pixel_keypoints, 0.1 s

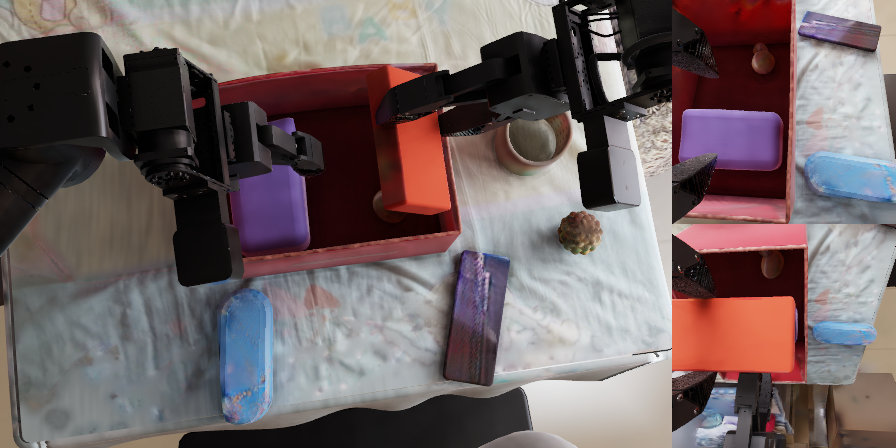R 65 -95 840, -72 21 66, -69 -6 -72, 68. L -64 -47 900, 26 16 95, -96 17 24, 75. Camera 1014, 0 -19 -98

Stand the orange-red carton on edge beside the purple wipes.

R641306505564372499514357510 L362390435405438441476408421
